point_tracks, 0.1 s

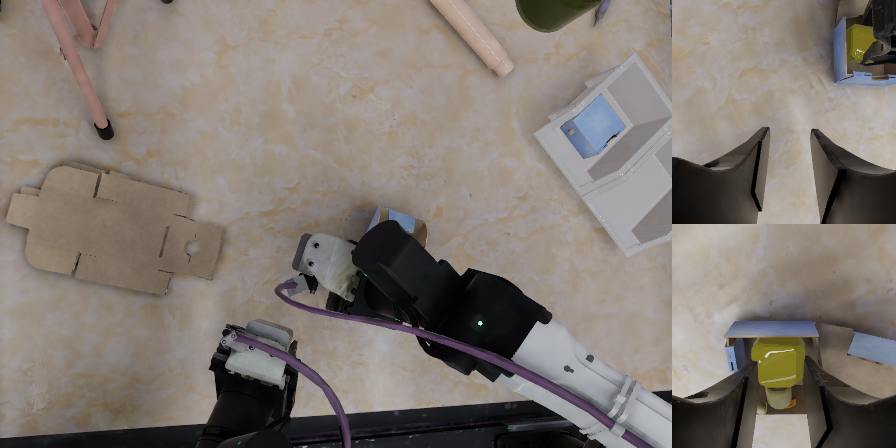R 40 83 692, -50 -4 86, 29 -95 13, 33. L -72 144 631, 26 -68 68, 96 27 -10, 35. Camera 703, 24 -6 -97
0: (424.8, 301.9, 0.589)
1: (360.1, 306.1, 0.689)
2: (371.7, 267.4, 0.696)
10: (237.6, 438.2, 0.549)
11: (298.0, 349.4, 0.628)
12: (255.2, 336.1, 0.633)

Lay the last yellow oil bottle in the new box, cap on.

0: (424.9, 302.7, 0.599)
1: (362.9, 303.8, 0.700)
2: (371.7, 273.3, 0.706)
10: (237.5, 438.2, 0.549)
11: (297.6, 349.4, 0.628)
12: (255.6, 336.2, 0.633)
